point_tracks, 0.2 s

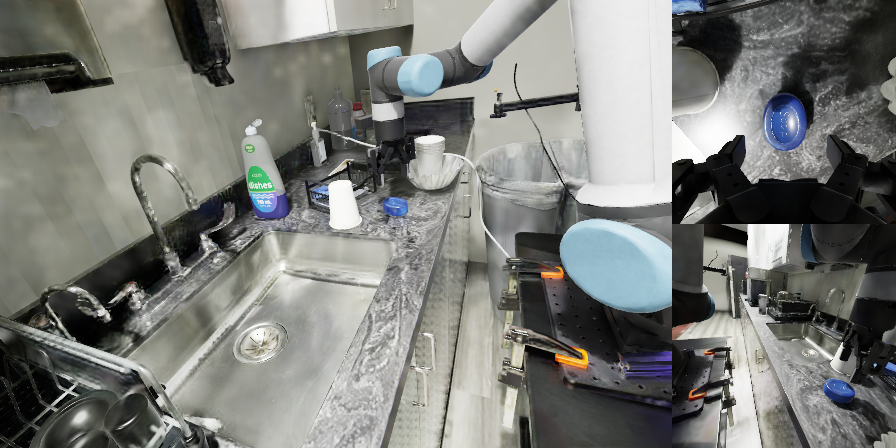R 149 -120 881, 15 87 46, 84 -36 41, 73. Camera 421, -15 -87 -46
0: (389.6, 132.0, 0.826)
1: (379.1, 183.6, 0.862)
2: (406.5, 172.7, 0.900)

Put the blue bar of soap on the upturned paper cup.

0: (390.0, 135.8, 0.830)
1: (379.4, 186.9, 0.867)
2: (406.8, 176.0, 0.905)
